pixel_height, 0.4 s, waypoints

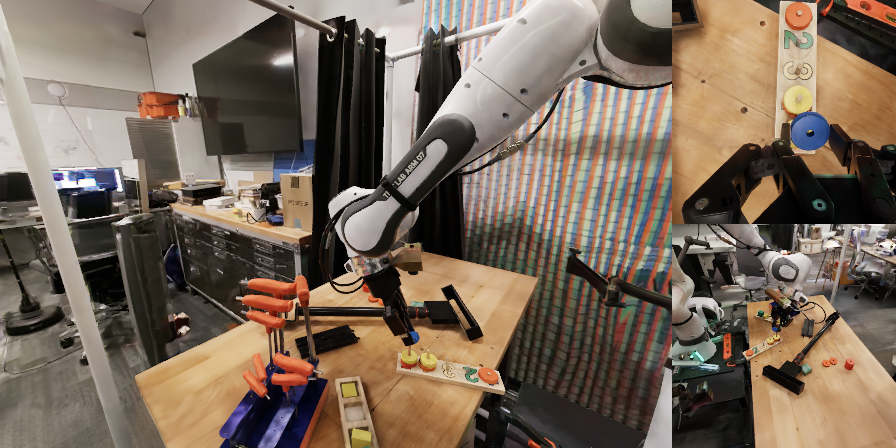R 152 385 525, 43 89 -16, -27 -4 -96, 36. Camera 474, -1 24 97, 100 2 0

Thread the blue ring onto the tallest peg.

R405337078504501499464
